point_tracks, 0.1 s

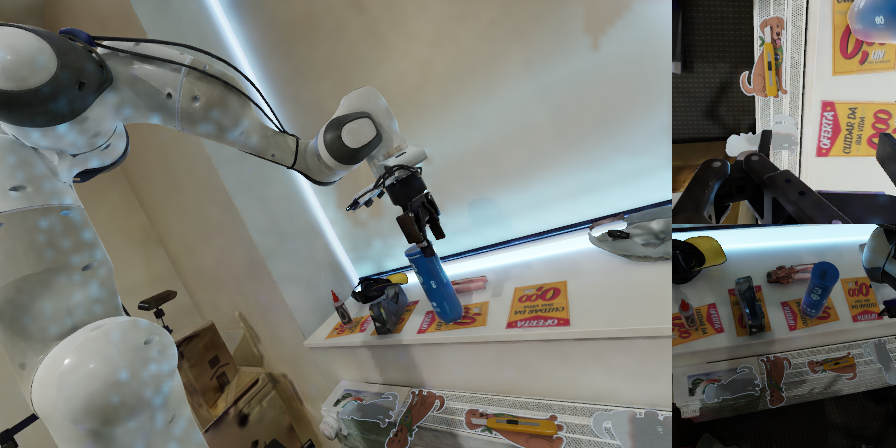R 209 46 574, 48 87 10, 55 -39 74, 77. Camera 400, -45 -89 -4
0: (409.6, 195.3, 0.562)
1: (428.6, 256.8, 0.538)
2: (441.5, 235.9, 0.610)

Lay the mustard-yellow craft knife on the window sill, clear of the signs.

0: (418.1, 233.9, 0.511)
1: (442.0, 303.0, 0.488)
2: (451.4, 273.6, 0.563)
